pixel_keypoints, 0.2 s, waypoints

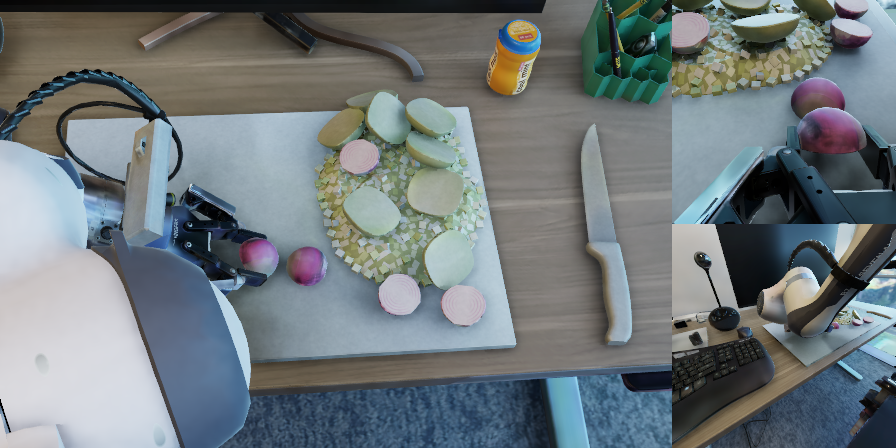R -92 41 953, 86 24 46, 4 85 -53, 48. Camera 861, 6 -54 -84

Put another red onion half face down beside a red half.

R322518500421540489421572511
